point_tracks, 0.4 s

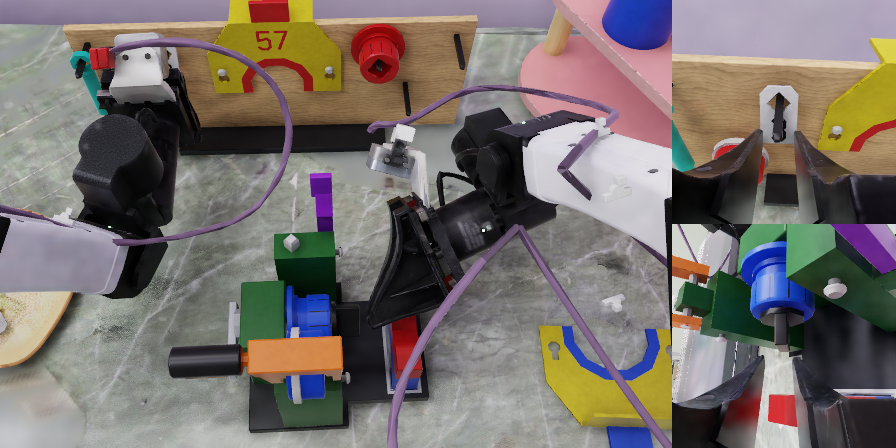R 41 83 643, -90 43 5, -4 -20 98, 23. L -195 -166 742, -4 -90 44, 100 -5 0, 27. Camera 706, -1 -51 -86
0: (486.5, 256.0, 0.637)
1: (379.0, 314.4, 0.622)
2: (374.7, 300.2, 0.665)
10: (158.6, 169.5, 0.689)
11: (187.1, 79.3, 0.742)
12: (146.4, 81.3, 0.742)

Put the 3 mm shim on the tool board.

0: (486.6, 256.1, 0.637)
1: (379.1, 314.6, 0.622)
2: (374.7, 300.1, 0.665)
10: (158.0, 168.0, 0.687)
11: (199.0, 76.6, 0.739)
12: (133.0, 80.1, 0.740)
